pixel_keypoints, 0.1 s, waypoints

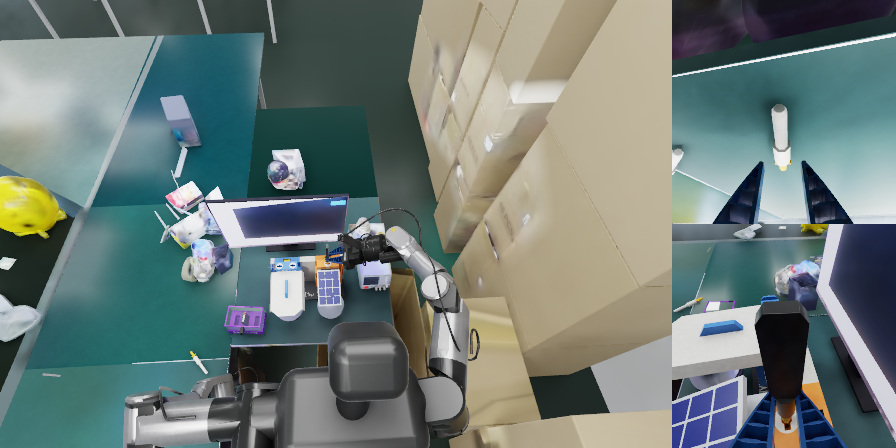R -26 124 1327, -87 21 45, 6 -85 52, 15. L -481 630 1275, -49 43 76, -13 82 -55, 28. Camera 1450, 0 -55 -83

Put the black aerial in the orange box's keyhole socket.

R522542504493554507493548501 L374762500363778498368751502
